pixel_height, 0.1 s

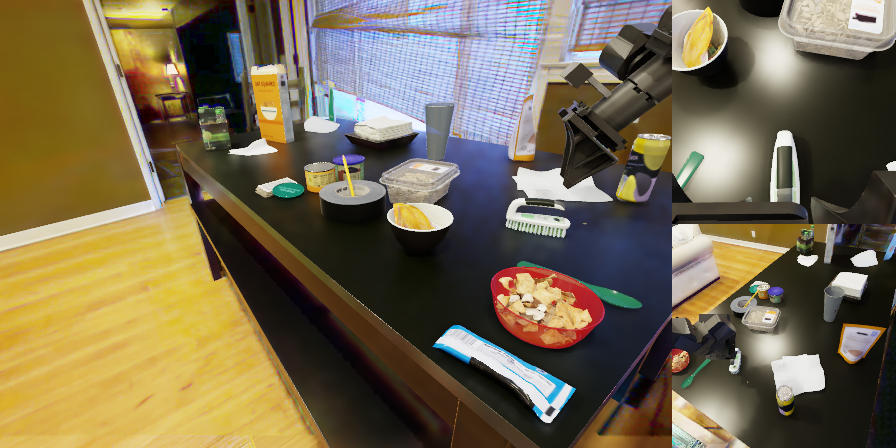R 399 211 546, -58 77 28, 45 2 89, 52. Camera 324, -3 45 89, 100 6 0

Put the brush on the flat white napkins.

R545192080502502500499
